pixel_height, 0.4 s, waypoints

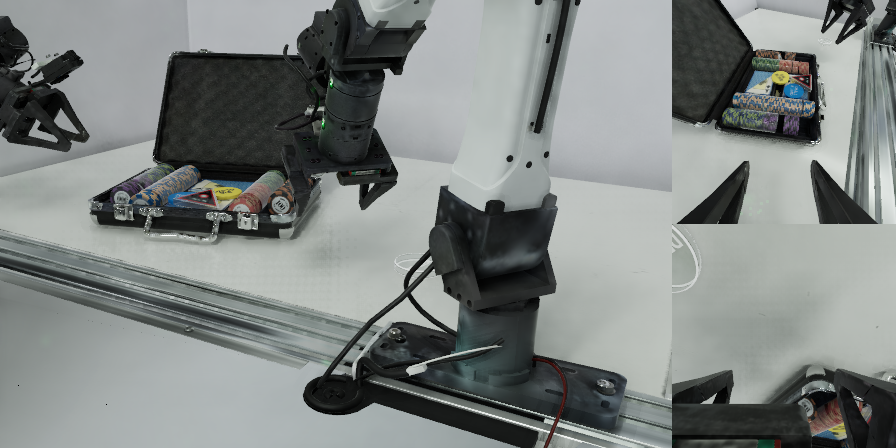R -3 243 795, -14 88 45, -95 1 -31, 80. L -390 205 983, 82 57 -5, -6 0 -100, 62. Camera 318, 0 32 95, 100 -1 0

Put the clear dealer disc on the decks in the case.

R424223066514493506501 L071138113500500500501
